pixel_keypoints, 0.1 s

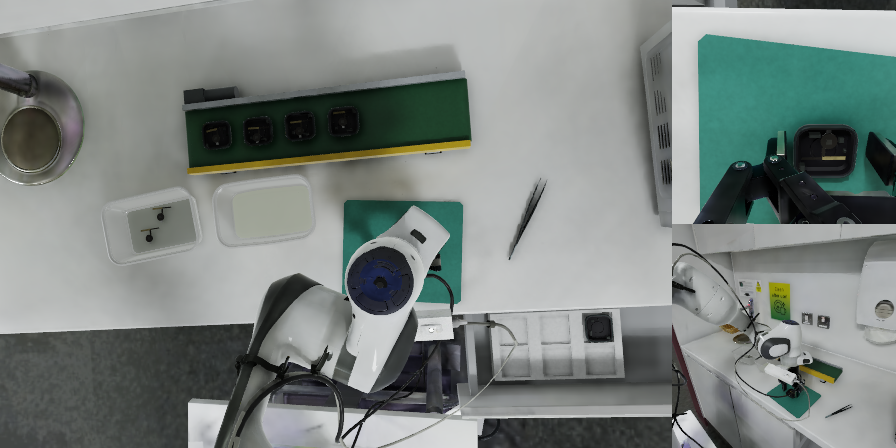R 103 62 890, 17 1 98, -98 9 17, 65. Camera 917, -17 1 -99

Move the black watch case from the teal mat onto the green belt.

R557556507586546507538551505
